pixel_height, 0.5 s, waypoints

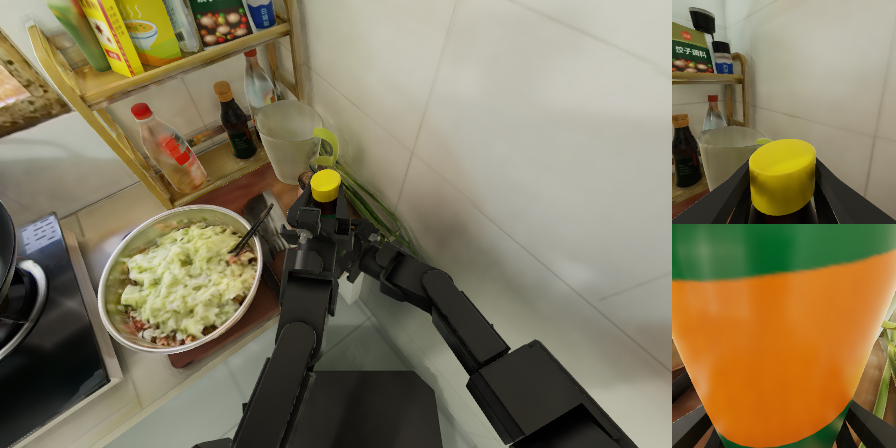R -17 529 282, -82 10 56, 57 -1 82, 69. L -17 372 284, 13 -21 97, 99 -3 -13, 42. Base. Camera 614, 0 86 50, 100 0 0

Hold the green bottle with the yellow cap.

R329235086500500501460 L324179256502500501458 B500500500
